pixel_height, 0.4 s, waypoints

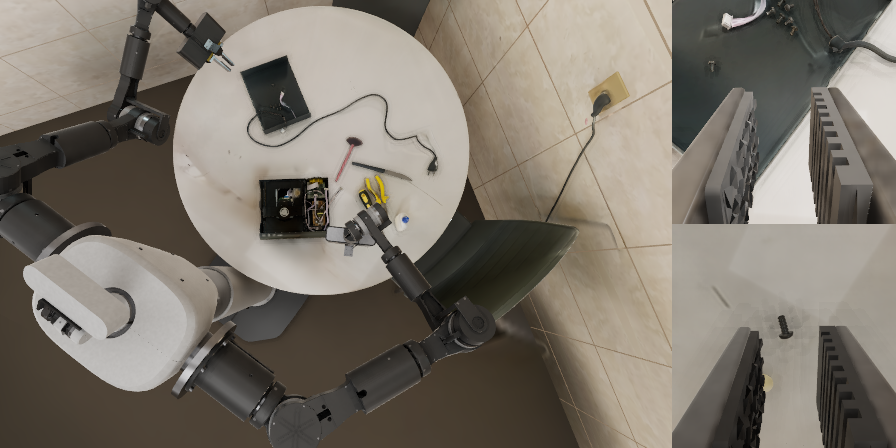R 42 1285 101, -1 100 0, -99 -1 10, 15. L -345 1200 653, 61 71 -37, -52 1 -85, 15. Camera 1338, 0 99 12, 100 0 0

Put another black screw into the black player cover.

R350241032500500500499 L228065139500500500499
